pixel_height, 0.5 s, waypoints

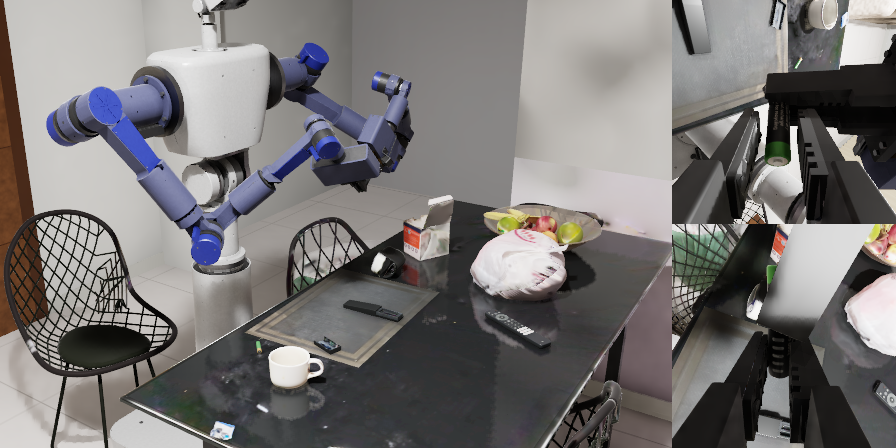R 64 577 1856, 39 70 59, 92 -26 -30, 9. L 73 561 1880, -40 71 -58, -39 -71 -59, 16. Camera 891, 0 34 94, 100 0 0

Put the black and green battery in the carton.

R361187314500500500523 L364179329500500500484
